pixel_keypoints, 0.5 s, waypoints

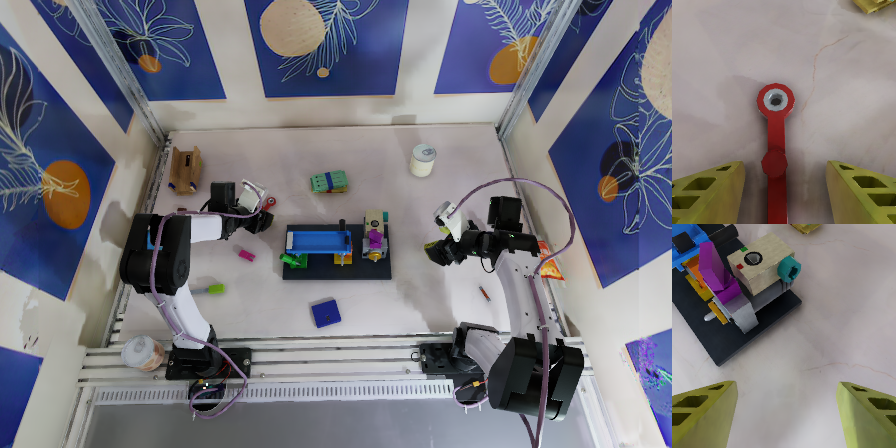R 245 36 904, -53 -6 85, 66 -65 37, 59. L -222 -33 1101, 38 -15 91, 86 43 -29, 49. Camera 949, -2 -51 -86

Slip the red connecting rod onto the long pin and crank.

R641530500589540498609505501 L402488504436488503415471504
